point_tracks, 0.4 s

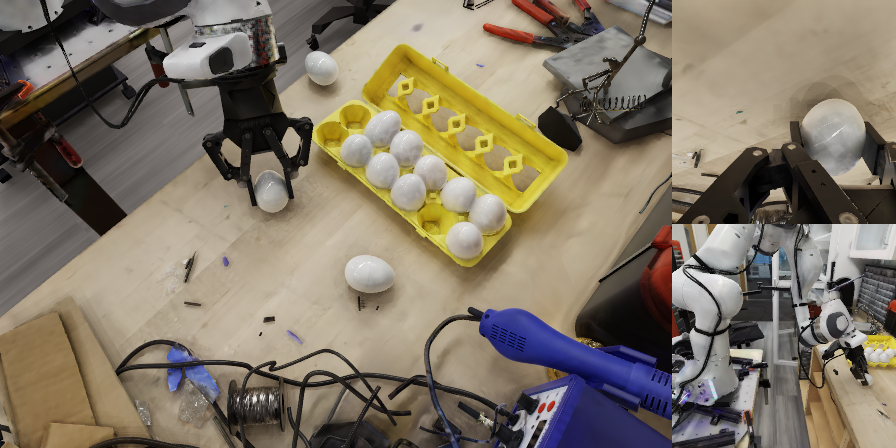R -87 -42 616, 12 86 50, 98 -20 9, 46. Camera 554, 1 -45 -89
0: (252.4, 105.7, 0.556)
1: (247.4, 197.8, 0.613)
2: (295.5, 188.5, 0.619)

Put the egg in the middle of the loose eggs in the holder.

0: (250.5, 90.2, 0.539)
1: (260.4, 183.4, 0.598)
2: (280.0, 179.4, 0.601)
